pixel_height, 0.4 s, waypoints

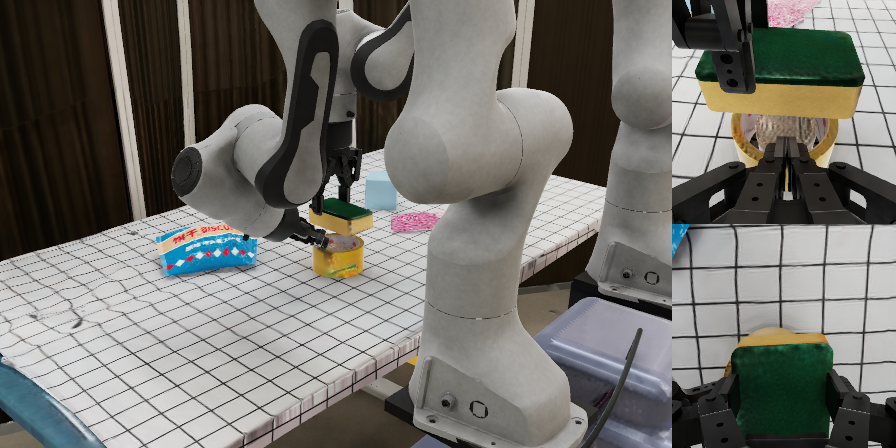R -7 432 1232, 1 100 0, 72 0 70, 54. L -29 480 1166, 55 57 61, 75 0 -66, 2. Camera 549, 0 36 93, 100 0 0

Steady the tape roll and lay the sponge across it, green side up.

R330213100500492500460 L319242067500500500499
